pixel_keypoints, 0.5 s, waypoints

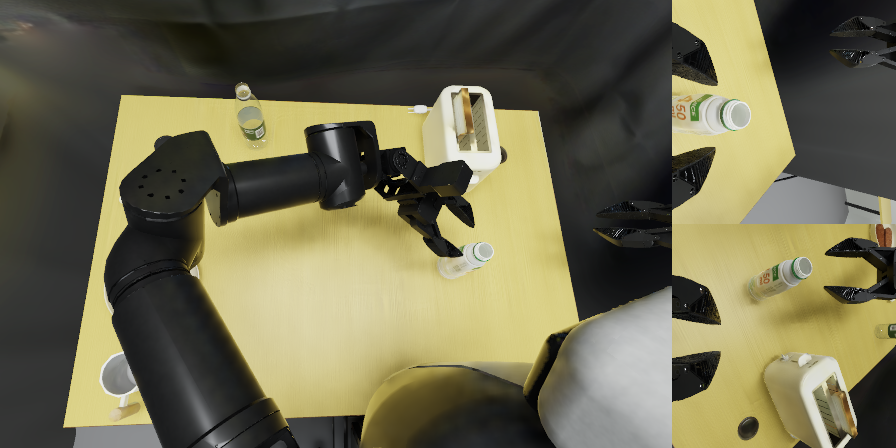R 519 -3 678, -64 -5 76, 41 -87 28, 27. L 260 31 697, 74 53 43, -44 85 -28, 62. Camera 866, 7 -28 -96

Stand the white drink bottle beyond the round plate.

R849503500762516499766480501 L611497532638570529652515530
